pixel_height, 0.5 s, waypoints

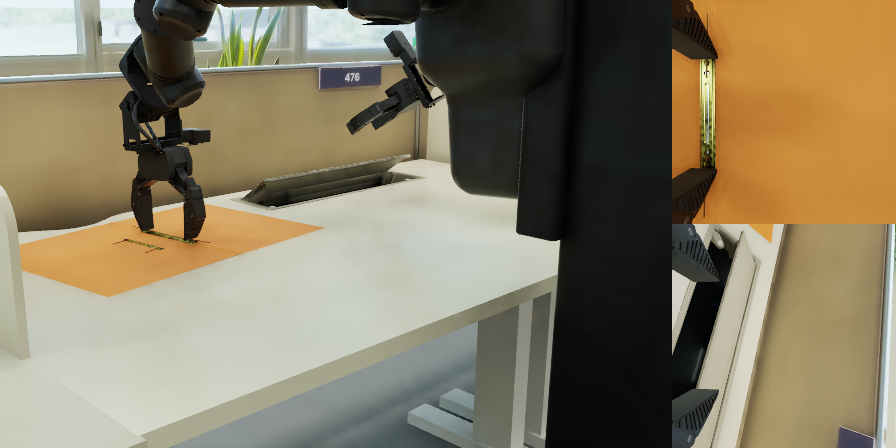R 44 248 1795, -72 58 39, 48 1 88, 108. L -297 397 1412, 0 100 -1, 80 -1 -60, 108. Camera 389, 0 25 97, 100 0 0

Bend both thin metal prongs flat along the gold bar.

L169231013500500500499
